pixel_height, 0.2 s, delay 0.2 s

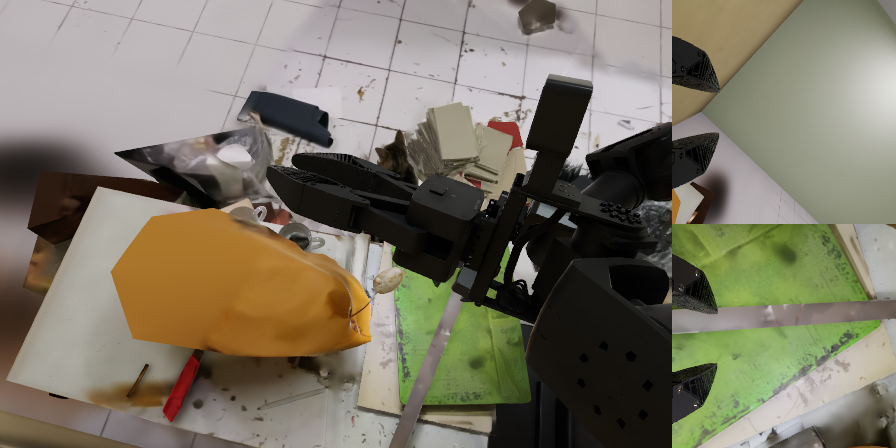R 237 967 250, -16 96 -23, -86 -2 51, 50. L -40 370 206, -89 12 44, 41 66 64, 40. Camera 1050, 0 92 38, 100 0 0

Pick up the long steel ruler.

R454297074503494497500 L291167681500500500499
